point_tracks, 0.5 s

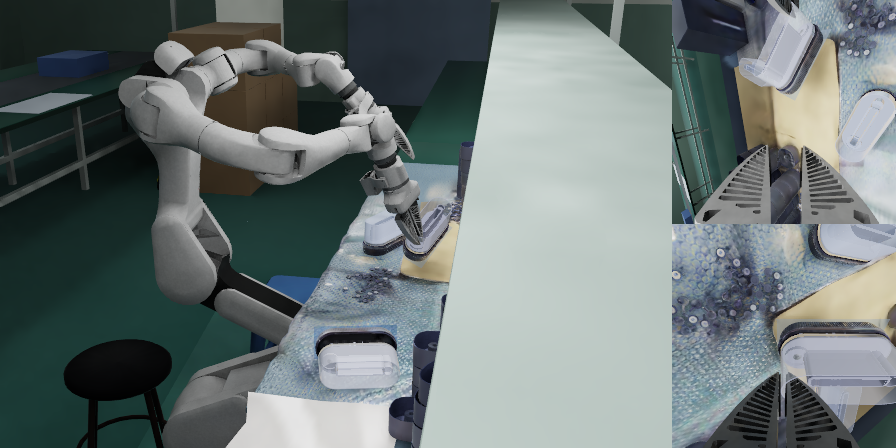R 211 38 1927, 37 79 48, 55 -61 58, 7. L 194 -185 2118, 64 73 23, -73 50 47, 40. Camera 833, 0 -94 -34
0: (402.1, 201.5, 1.869)
1: (414.6, 242.0, 1.920)
2: (419.6, 235.6, 1.935)
10: (377.7, 127.0, 2.091)
11: (395.9, 164.6, 2.132)
12: (412.2, 153.4, 2.104)

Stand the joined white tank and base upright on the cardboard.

0: (407.1, 197.5, 1.924)
1: (425.6, 237.2, 1.957)
2: (427.1, 233.4, 1.973)
10: (378.6, 125.3, 2.090)
11: (397.5, 162.7, 2.131)
12: (413.6, 151.2, 2.103)
